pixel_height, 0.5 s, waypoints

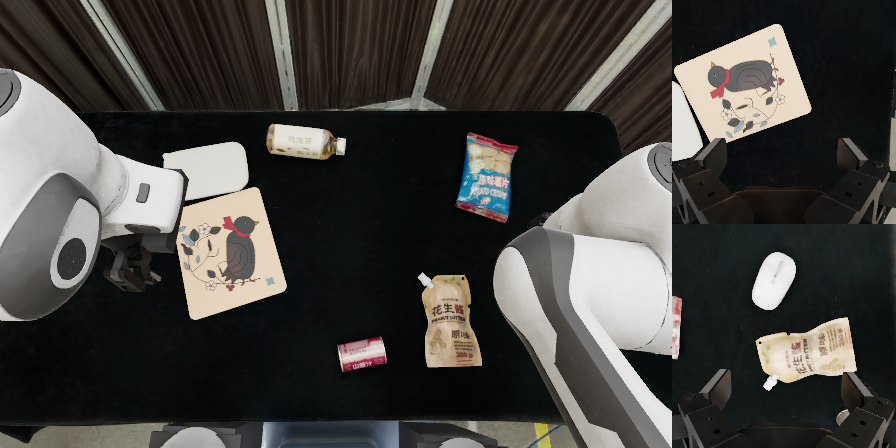R 294 615 156, 1 100 -1, -20 -1 -98, 85. L -254 545 183, -2 100 2, -6 2 -100, 85. Camera 857, 0 93 37, 100 0 0

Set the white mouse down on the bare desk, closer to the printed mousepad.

R530298071502552501500
